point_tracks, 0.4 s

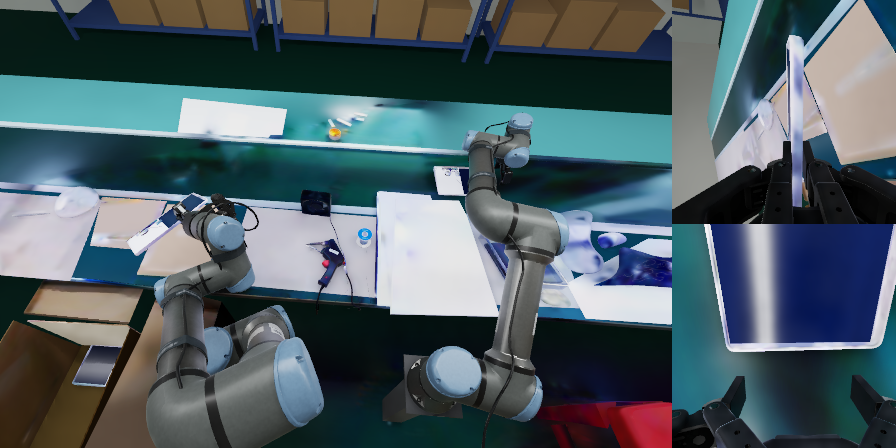R 705 -205 1418, 16 52 84, 4 -85 52, 88. L -455 -14 970, -68 -13 72, 41 75 52, 11. Camera 1079, 2 -57 -82
0: (506.9, 157.6, 1.317)
1: (501.9, 186.6, 1.390)
2: (496.4, 167.2, 1.445)
10: (197.3, 224.2, 0.883)
11: (185.5, 223.0, 0.977)
12: (178.8, 215.2, 0.962)

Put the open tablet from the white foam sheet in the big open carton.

0: (506.9, 157.7, 1.316)
1: (501.9, 186.6, 1.390)
2: (496.3, 167.2, 1.445)
10: (162.6, 219.1, 0.897)
11: (149.3, 227.4, 0.981)
12: (143.0, 223.6, 0.969)
